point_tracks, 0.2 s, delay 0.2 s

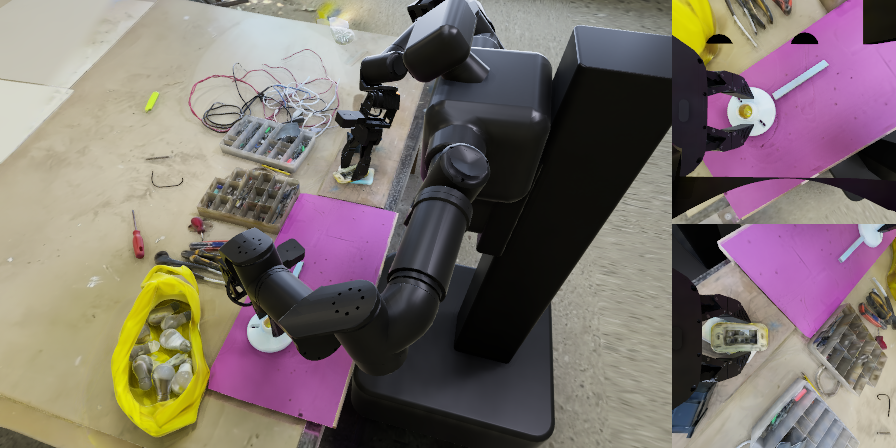R 44 -160 1408, -31 74 60, -46 -67 58, 58. L -151 228 1048, 0 65 76, 64 58 -50, 53. Camera 995, 0 -66 -75
0: (363.5, 139.6, 1.335)
1: (356.3, 180.1, 1.385)
2: (344.2, 164.8, 1.430)
10: (264.3, 295.1, 0.957)
11: (279.5, 333.9, 1.029)
12: (261.7, 312.0, 1.066)

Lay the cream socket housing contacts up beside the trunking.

0: (363.5, 139.3, 1.336)
1: (353.1, 175.7, 1.398)
2: (347.4, 168.5, 1.419)
10: (264.2, 295.1, 0.957)
11: (280.7, 335.4, 1.027)
12: (260.5, 310.7, 1.068)
